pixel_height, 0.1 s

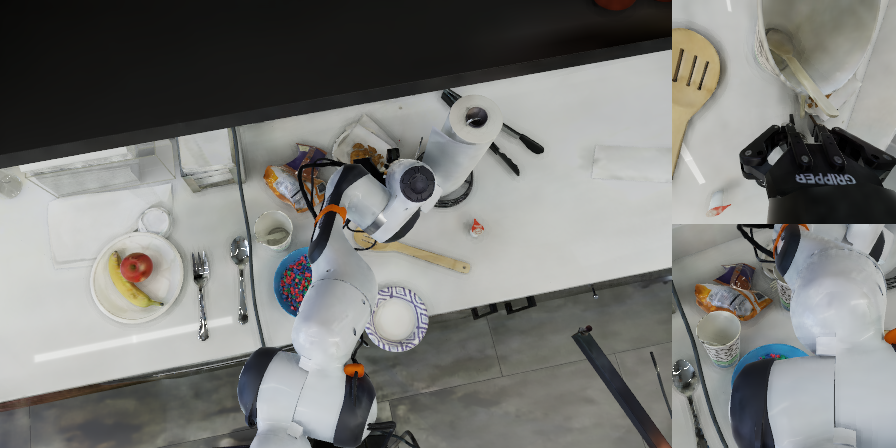R 133 1210 464, -4 91 40, -14 -40 90, 30. Camera 1265, 0 96 27, 100 0 0

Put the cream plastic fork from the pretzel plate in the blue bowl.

R391172042500499500501
